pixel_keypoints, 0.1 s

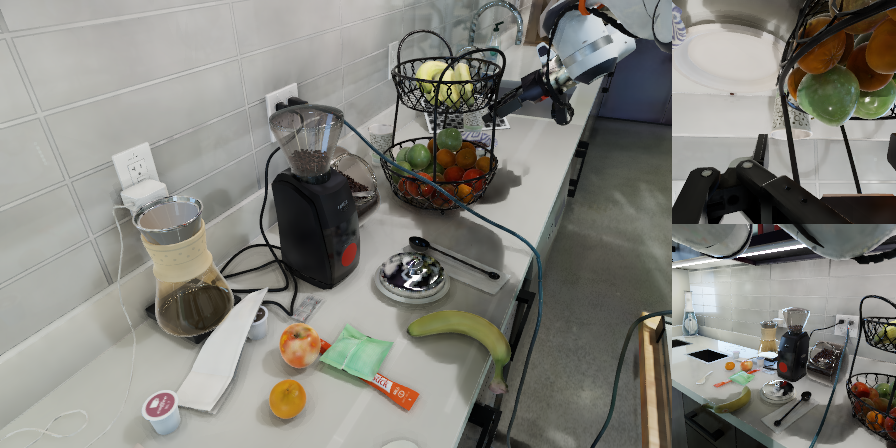R 404 -292 1167, -68 35 64, -44 50 -75, 85. Camera 585, -5 -85 -53

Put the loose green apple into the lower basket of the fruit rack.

R707290463665322462660339463
